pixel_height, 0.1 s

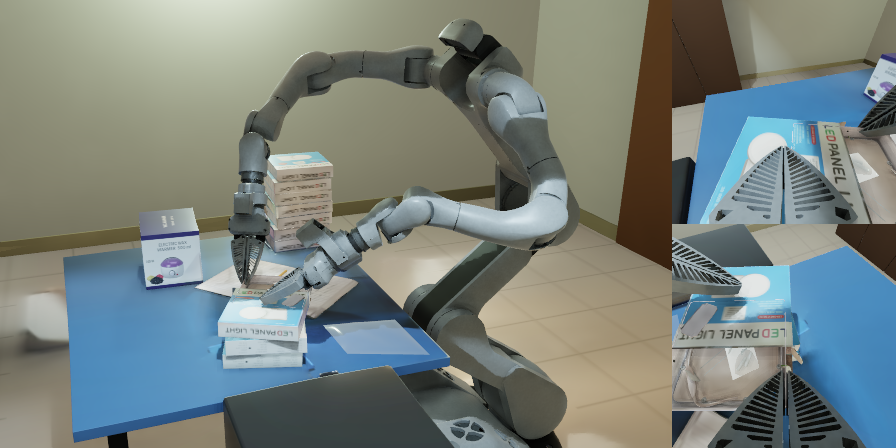R -225 757 1676, -5 85 -52, -99 1 11, 2. L -157 736 1524, -82 57 1, 0 -1 100, 0. Camera 872, 0 34 94, 100 0 0

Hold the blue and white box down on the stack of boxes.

R245281111500500500498 L267301130499500500500
